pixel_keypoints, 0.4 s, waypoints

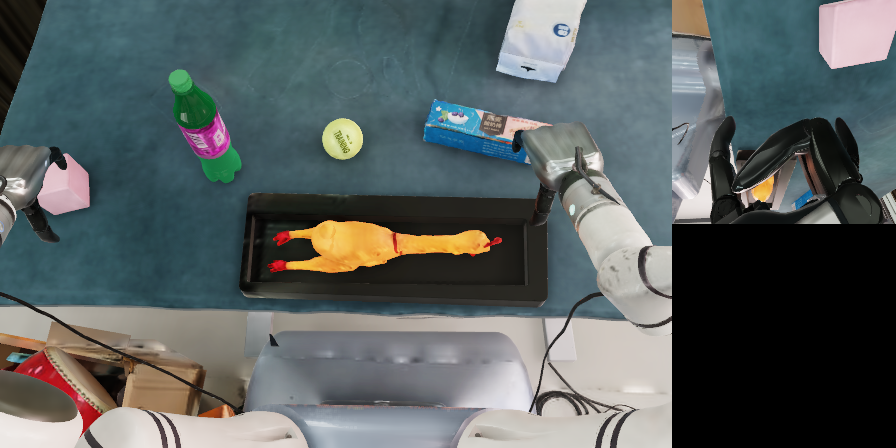R 273 -56 823, -28 38 88, -9 -92 37, 105, tips -22 64 140, -28 158 141, -31 76 88, -43 83 71, -60 84 59. L -403 -32 833, 39 33 86, -7 -92 39, 104, tips 31 65 137, 45 159 140, 41 79 87, 54 83 72, 65 80 56. Camera 835, -9 -43 -90

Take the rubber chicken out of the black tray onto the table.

R627407492593535480585425494t500501500i500499500 L171340560217379559206473537
